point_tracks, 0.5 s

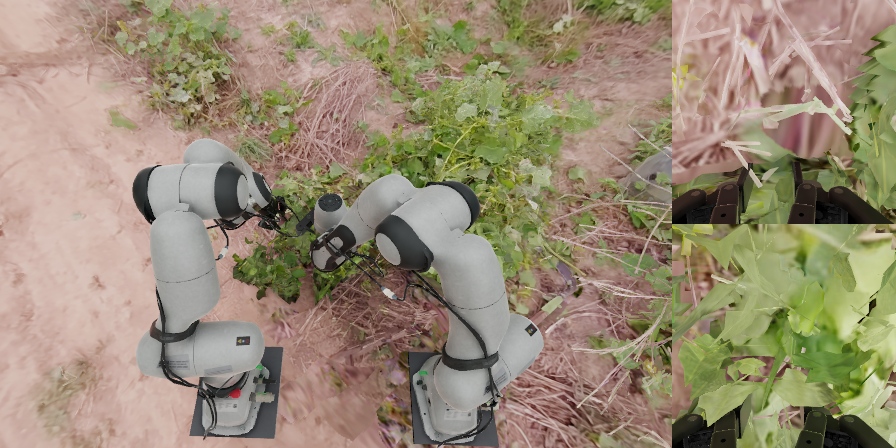R -40 101 1347, -7 46 88, 62 -67 40, 46. L -206 -3 1396, 32 50 80, 51 -81 31, 37. Camera 1277, 2 -50 -87
0: (326.7, 237.7, 1.241)
1: (319.3, 258.2, 1.334)
2: (330.8, 245.5, 1.360)
10: (266.5, 206.0, 1.300)
11: (285.5, 217.3, 1.405)
12: (277.2, 229.5, 1.387)

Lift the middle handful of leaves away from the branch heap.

0: (326.3, 231.2, 1.191)
1: (318.1, 252.7, 1.284)
2: (330.0, 239.7, 1.310)
10: (264.4, 199.6, 1.259)
11: (284.1, 211.9, 1.364)
12: (275.4, 224.3, 1.346)
